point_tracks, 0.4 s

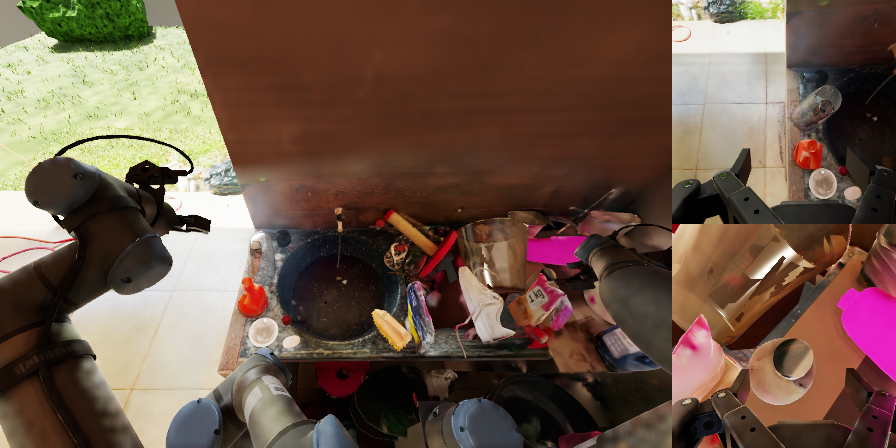R 734 164 880, -33 26 91, 77 -49 42, 88. L -352 15 644, -1 21 98, 100 0 1, 88. Camera 911, -1 -66 -75
0: (607.5, 270.6, 0.771)
1: (554.6, 283.9, 0.857)
2: (568.3, 265.2, 0.902)
10: (155.8, 218.8, 0.527)
11: (210.9, 230.3, 0.645)
12: (165.6, 230.3, 0.644)

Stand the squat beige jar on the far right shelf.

0: (599.5, 271.0, 0.785)
1: (549.4, 282.4, 0.875)
2: (561.1, 266.9, 0.913)
